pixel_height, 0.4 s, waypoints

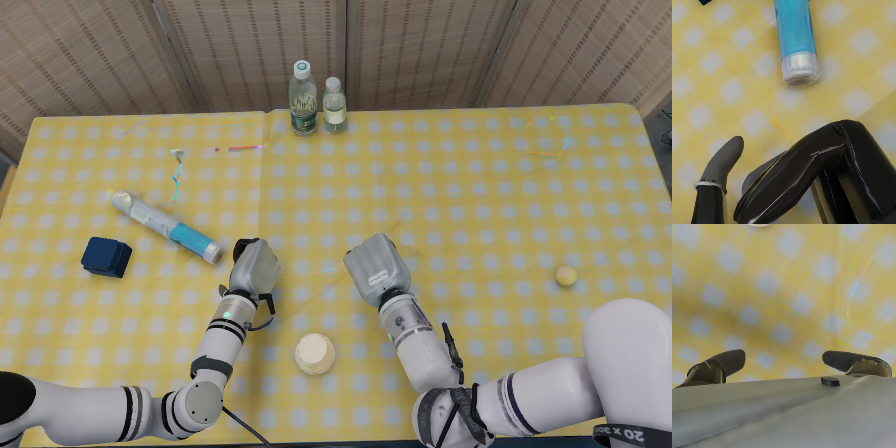R 60 745 219, 0 100 0, -53 0 85, 64, tips -16 88 130, -25 141 137, -30 87 92, -42 91 72, -59 88 68. L -190 800 253, -49 86 17, 58 17 79, 67, tips 9 82 131, 24 138 140, 32 81 94, 39 80 74, 53 87 60. Camera 872, -1 92 40, 100 1 0

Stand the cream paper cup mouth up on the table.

R374282127500500500506t500501500i500499500 L297328091479506448507t500500500i500500500
